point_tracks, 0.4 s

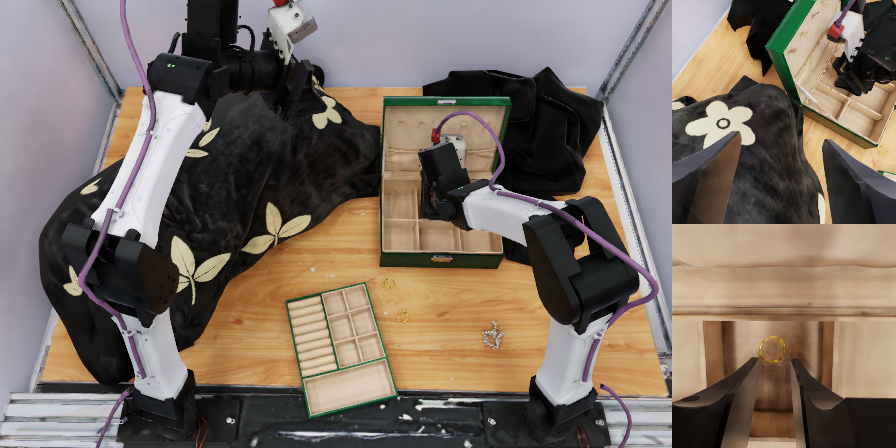R 205 -37 1079, 5 -19 98, 100 1 -5, 26. L -36 -211 834, 83 -15 53, 44 77 -46, 61. Camera 952, -3 -49 -87
0: (445.4, 216.1, 0.962)
1: (424.9, 205.8, 1.080)
2: (447.8, 205.9, 1.078)
10: (242.5, 91.3, 0.770)
11: (324.0, 107.2, 0.815)
12: (302.7, 73.8, 0.853)

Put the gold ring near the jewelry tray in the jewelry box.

0: (450.4, 210.3, 0.910)
1: (428.4, 200.3, 1.029)
2: (452.3, 200.4, 1.027)
10: (242.6, 91.3, 0.770)
11: (324.0, 107.2, 0.816)
12: (302.7, 73.8, 0.853)
